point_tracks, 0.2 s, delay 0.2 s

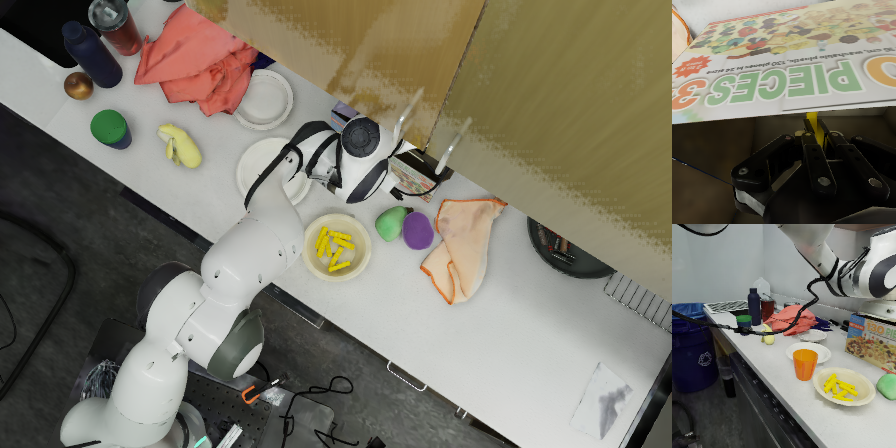R 172 -211 1417, 38 -18 91, -72 -68 17, 11. Camera 1460, 0 -20 -98
0: (397.7, 131.7, 1.308)
1: (418.7, 133.7, 1.414)
2: (408.4, 124.6, 1.419)

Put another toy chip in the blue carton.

0: (405.6, 131.6, 1.354)
1: (422.3, 139.3, 1.465)
2: (407.9, 126.7, 1.471)
